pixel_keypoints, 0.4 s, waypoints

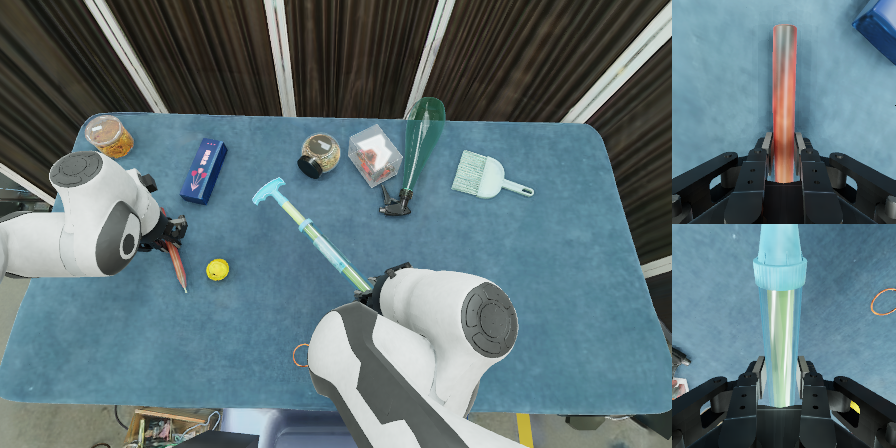R 59 119 672, -28 8 96, -74 62 -27, 26. L -369 44 822, -2 37 93, 90 -39 18, 18. Camera 813, 2 -37 -93

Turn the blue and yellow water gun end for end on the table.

R561608500536592495528604505 L309499497349521501318539494
